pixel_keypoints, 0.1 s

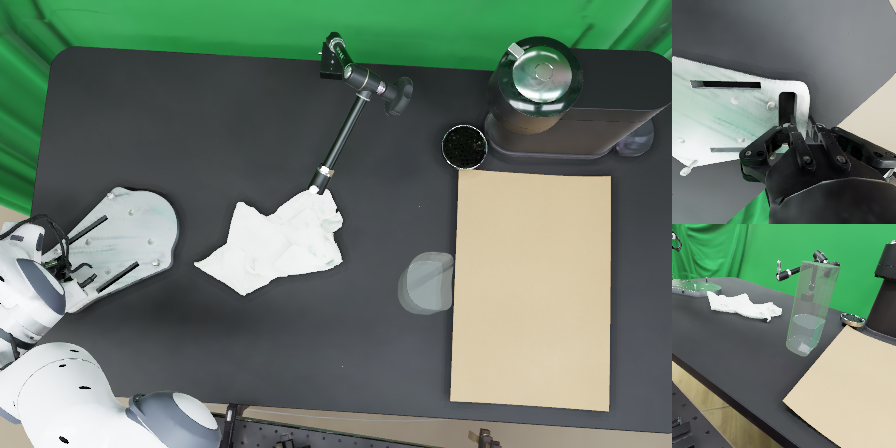R -544 119 1409, -1 19 98, -81 58 -12, 21. Camera 1426, -1 -16 -99

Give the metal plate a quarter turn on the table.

R208604489234604489227615491
